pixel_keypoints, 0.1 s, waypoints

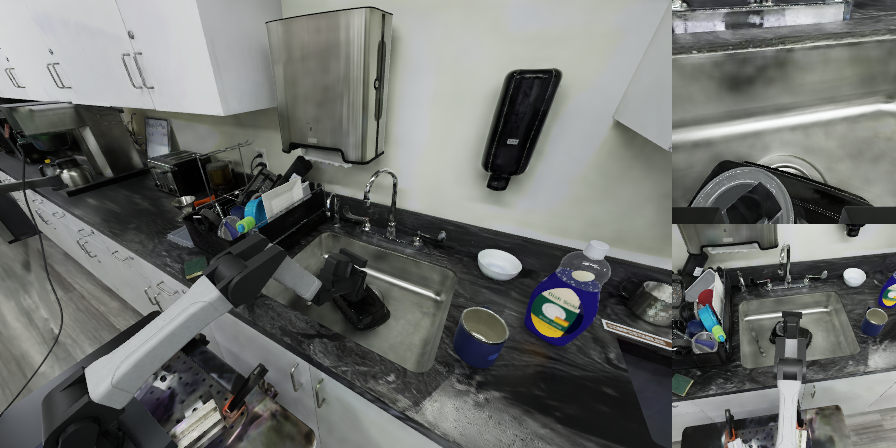R 78 229 870, 61 5 79, 73 34 -59, 25. Camera 721, -3 -85 -52

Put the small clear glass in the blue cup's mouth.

R503607499520594495528602501
